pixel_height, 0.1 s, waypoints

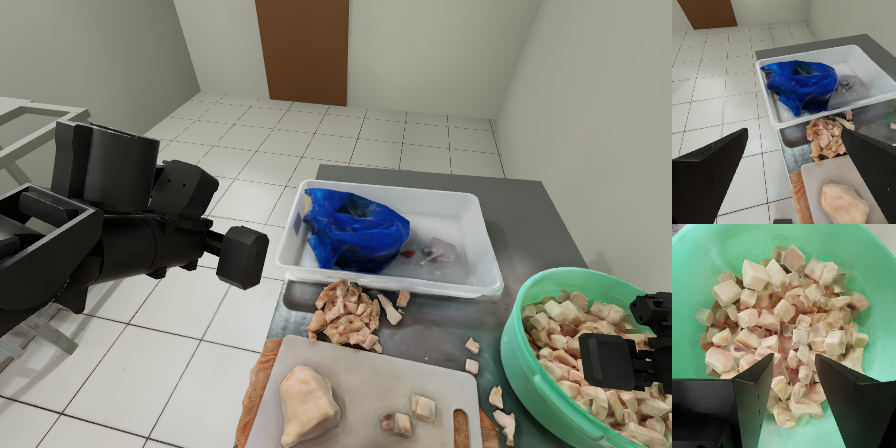R 415 449 166, 16 91 39, 98 -10 -17, 38. L -144 312 293, 33 63 70, 91 -1 -41, 86. Camera 605, 0 71 71, 100 0 0

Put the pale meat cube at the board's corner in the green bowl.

R603358181485459478501 L232234293
